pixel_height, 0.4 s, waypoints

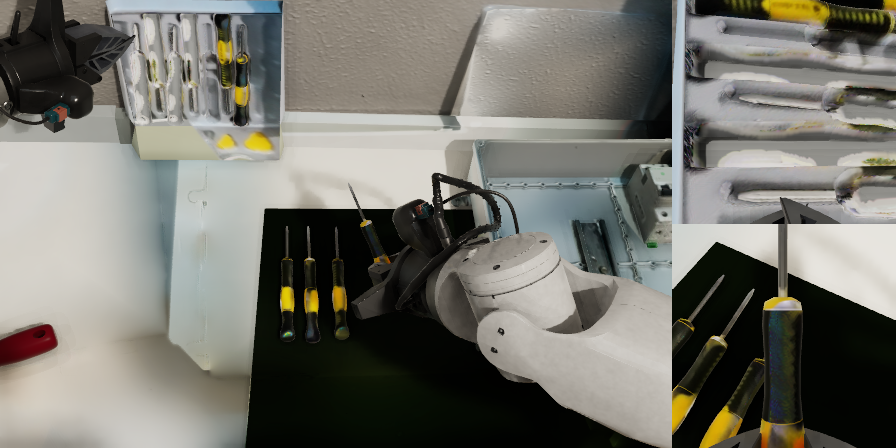R 128 830 432, -31 78 54, 86 -1 51, 13. L -157 734 641, 64 33 70, -8 93 -36, 0. Camera 922, 8 86 50, 100 -9 0

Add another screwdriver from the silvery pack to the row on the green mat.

R368290043448549491487 L123039188500500500501
